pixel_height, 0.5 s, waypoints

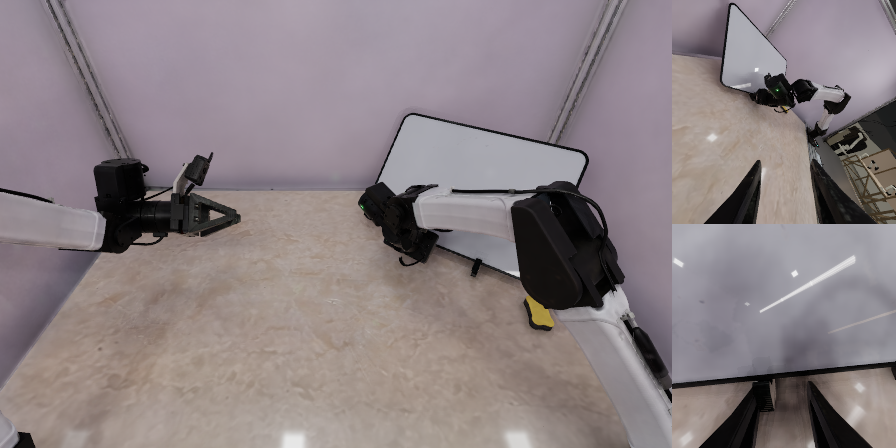R 191 561 577, 42 74 53, 79 -1 -62, 43. L -193 393 483, 99 8 11, 13 -74 -66, 48. Camera 583, 0 65 76, 100 1 0

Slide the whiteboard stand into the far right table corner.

R429241096499499499501 L231216191500499500500
